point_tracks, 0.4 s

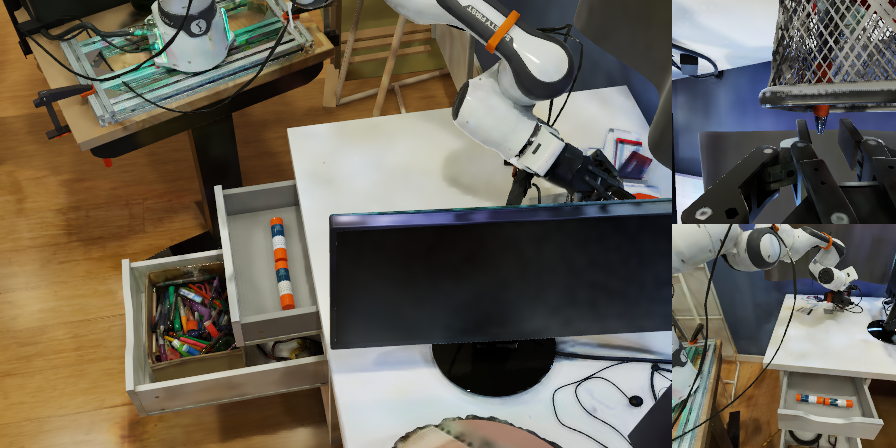R 501 -34 1348, 85 51 9, 39 -75 53, 28. Camera 1205, 0 -58 -81
0: (568.0, 168.5, 1.337)
1: (622.5, 214.7, 1.335)
2: (627.8, 194.3, 1.361)

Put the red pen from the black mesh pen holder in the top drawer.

0: (567.6, 169.3, 1.338)
1: (621.7, 215.9, 1.336)
2: (627.3, 195.4, 1.362)
